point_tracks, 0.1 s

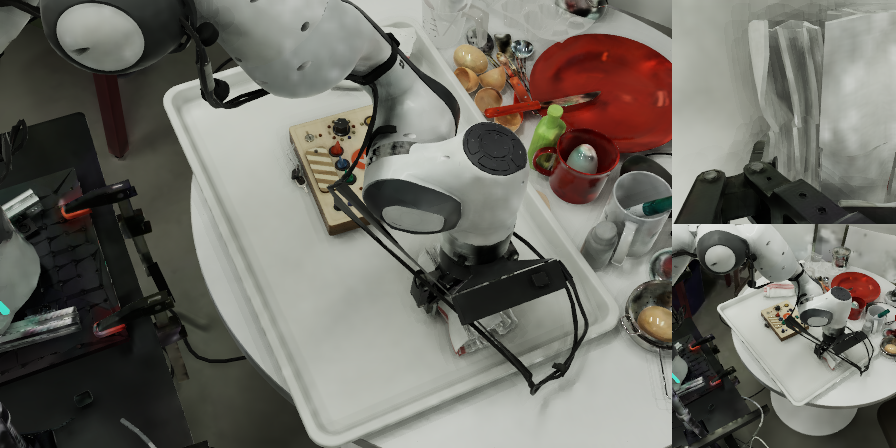R 169 104 1195, 1 55 84, -93 30 -19, 78. Camera 1060, 0 -56 -83
0: (468.9, 254.5, 1.095)
1: (490.5, 288.5, 1.205)
2: (426.0, 311.1, 1.186)

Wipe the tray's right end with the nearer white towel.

0: (432.3, 258.6, 1.077)
1: (456.6, 293.7, 1.187)
2: (391.7, 317.3, 1.167)
